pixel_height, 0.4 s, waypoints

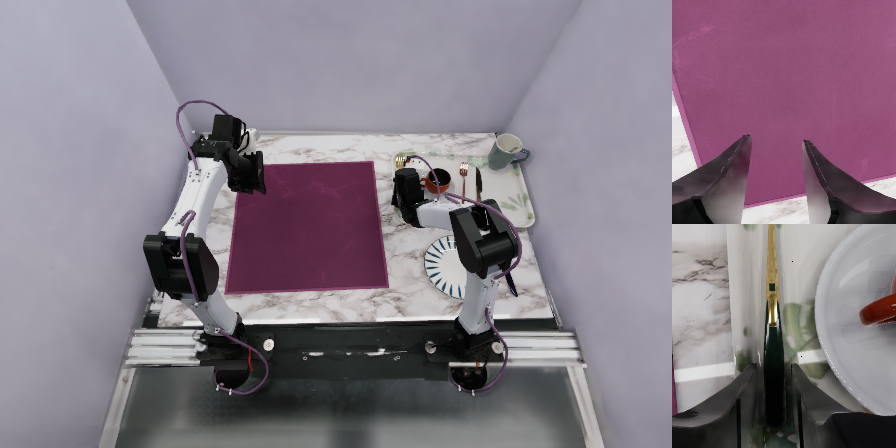R 217 918 637, 8 55 83, 99 1 -10, 23. L -218 757 546, 19 87 46, 98 -18 -6, 36. Camera 947, 0 87 49, 100 0 0

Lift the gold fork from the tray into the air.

R401196023497498500501 L257188191500500500500
